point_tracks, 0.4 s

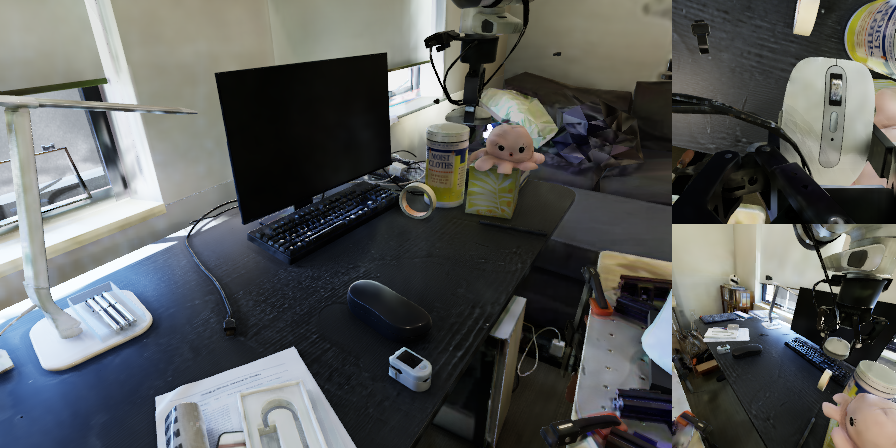R 302 -241 963, 2 89 45, 39 -43 82, 61. Camera 483, -5 -90 -43
0: (477.7, 59.2, 0.908)
1: (468.3, 120.4, 0.929)
2: (473.1, 112.4, 0.996)

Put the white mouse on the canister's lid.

0: (454.8, 59.5, 1.047)
1: (449.6, 111.1, 1.082)
2: (453.9, 108.0, 1.114)
